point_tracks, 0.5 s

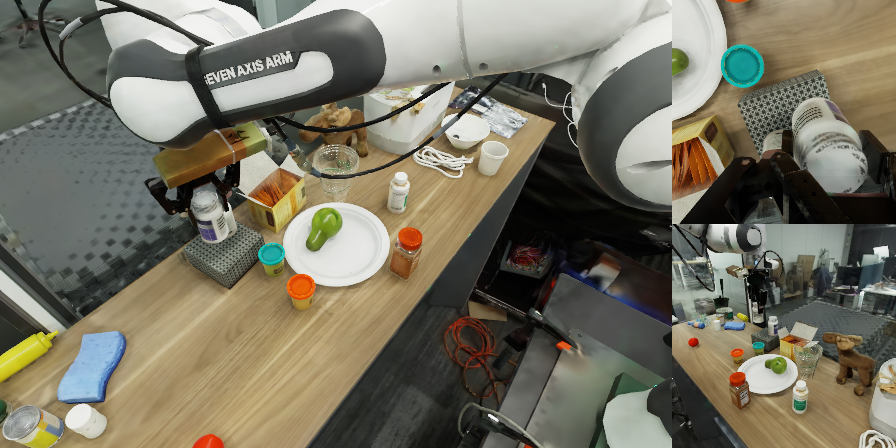R -208 -20 634, 0 69 73, -79 44 -42, 47. Camera 644, 0 -66 -75
0: (188.2, 151.4, 0.547)
1: (227.1, 203.4, 0.648)
2: (189.0, 220.9, 0.620)

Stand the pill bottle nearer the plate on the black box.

0: (196.2, 181.8, 0.592)
1: (222.0, 229.3, 0.687)
2: (208.0, 236.0, 0.677)
